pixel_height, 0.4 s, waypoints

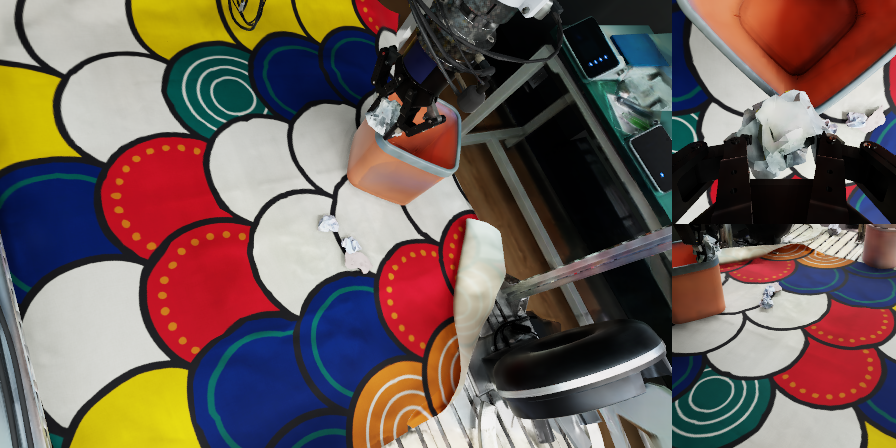R 289 485 446, -1 100 0, 56 0 -83, 45. Camera 659, 36 83 43, 92 -39 0

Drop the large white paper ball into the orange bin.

R438113184500499500460
